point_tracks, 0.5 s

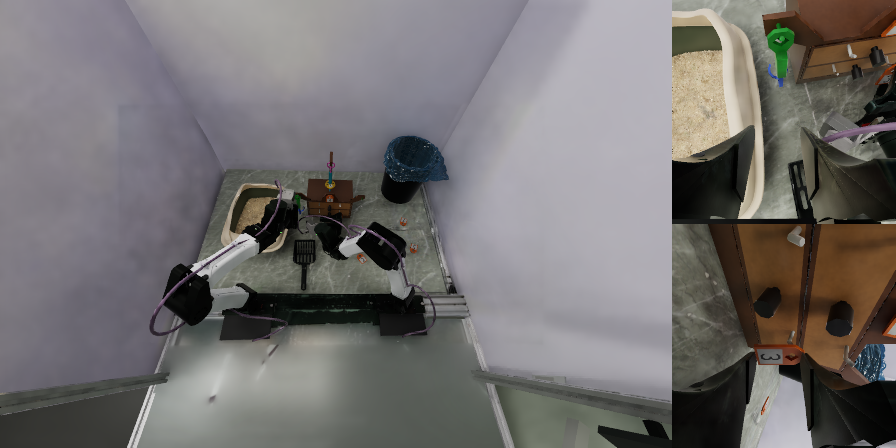R 10 -28 1044, 0 -66 75, 5 -75 -66, 46. L -191 -37 921, 15 -48 87, 98 19 -7, 45. Camera 957, 4 -50 -86
0: (338.3, 235.6, 0.954)
1: (337.7, 223.3, 1.066)
2: (338.4, 212.6, 1.023)
10: (279.9, 229.5, 0.817)
11: (298.1, 216.7, 0.919)
12: (283.2, 213.9, 0.923)

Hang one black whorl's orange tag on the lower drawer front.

0: (337.6, 234.9, 0.955)
1: (337.6, 221.9, 1.064)
2: (338.1, 213.0, 1.028)
